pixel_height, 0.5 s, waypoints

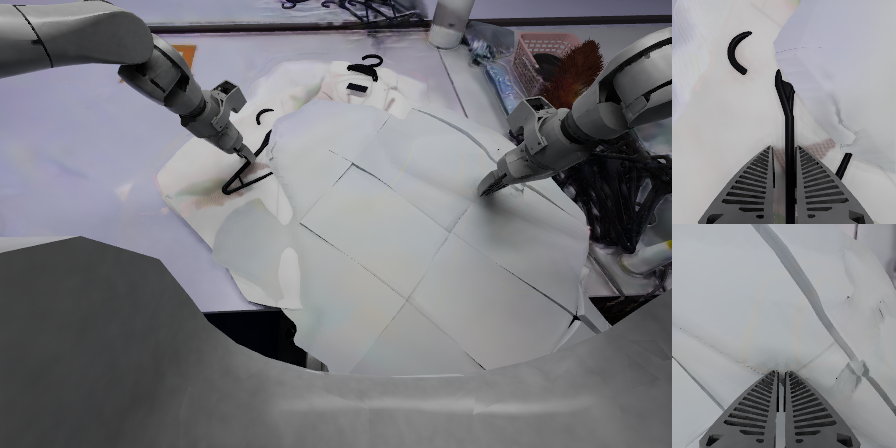R 346 508 389, -5 96 26, 98 0 20, 7. L -254 558 548, 10 93 34, 84 11 -54, 28. Base. Head 0 59. Camera 653, 0 86 51, 100 1 0

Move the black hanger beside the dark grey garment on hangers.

R485190145500500500499 L247157095499500500501 B500500500 E500497
